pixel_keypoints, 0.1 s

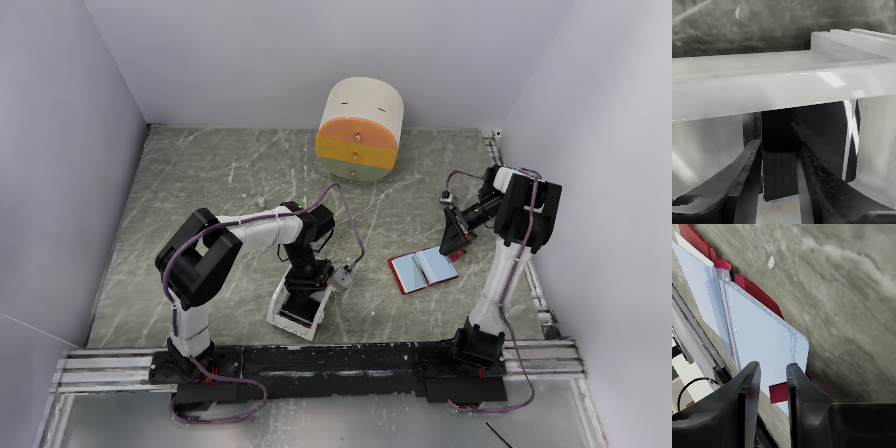R 292 68 1043, -77 53 35, 54 25 80, 18. L -76 180 947, 26 82 51, -34 57 -75, 19. Camera 938, 4 -51 -86

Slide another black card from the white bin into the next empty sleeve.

R646503500603534497609539503 L454550499467612506471600497
